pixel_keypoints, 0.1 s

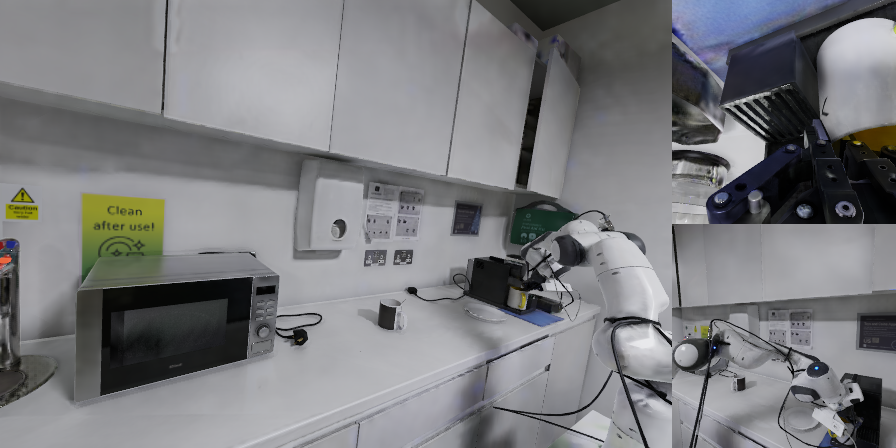R 992 354 1417, -14 73 67, -99 -7 -13, 9. Camera 489, 10 -99 -9

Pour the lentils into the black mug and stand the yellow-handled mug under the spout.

R701582502688602501686602502
